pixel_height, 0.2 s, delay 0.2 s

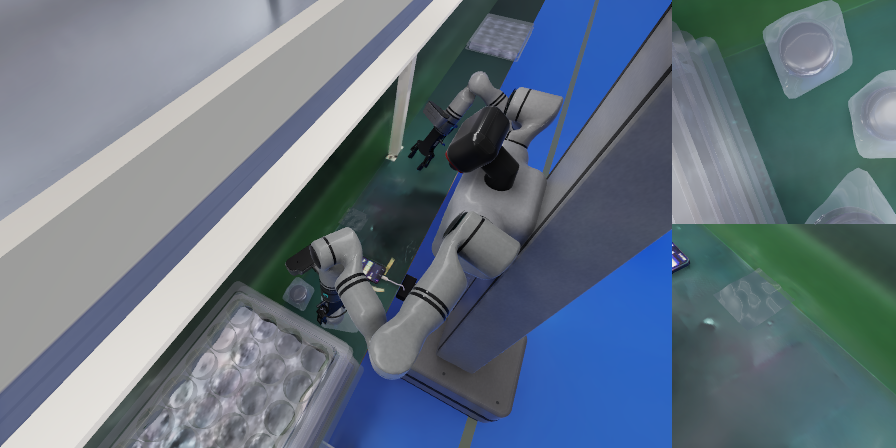R 296 876 929, -47 87 -18, -35 0 94, 63. L -7 864 340, 0 100 1, 78 -1 62, 56. Camera 1006, 0 81 59, 100 0 0

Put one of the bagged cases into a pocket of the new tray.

R416161129500500500501 L327317242499529500459
